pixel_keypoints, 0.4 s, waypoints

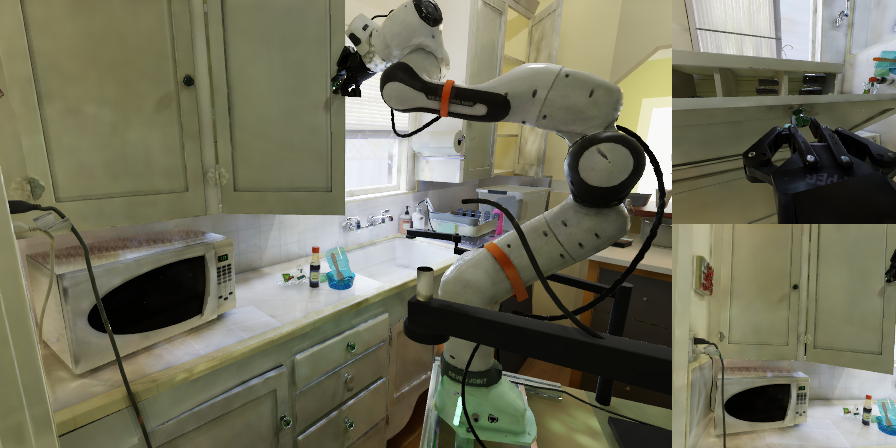R 2 -388 964, -52 8 85, 15 99 0, 30. Camera 549, 0 -98 -21

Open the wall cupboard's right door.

R514251397493278418494290418
